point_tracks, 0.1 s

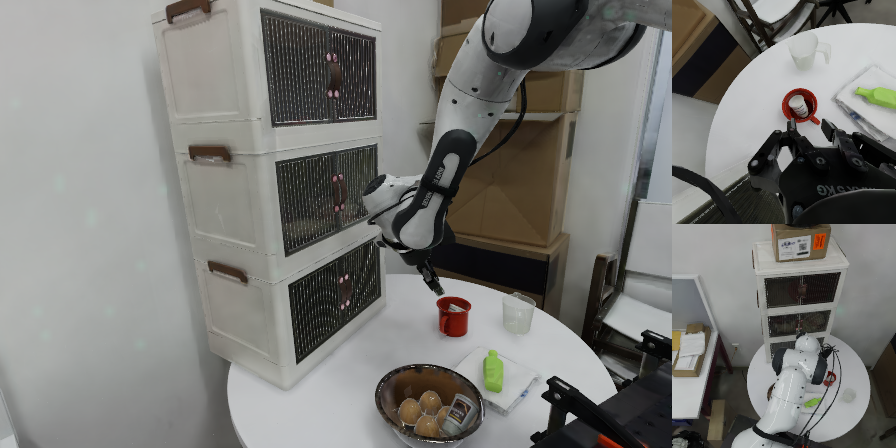R 263 161 953, 53 72 46, 4 52 -86, 49. Camera 591, -6 -96 -28
0: (417.0, 254.5, 0.898)
1: (433.1, 277.1, 0.982)
2: (440.5, 294.6, 0.923)

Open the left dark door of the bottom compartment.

0: (414.1, 254.9, 0.880)
1: (427.6, 279.9, 0.965)
2: (429.7, 299.3, 0.908)
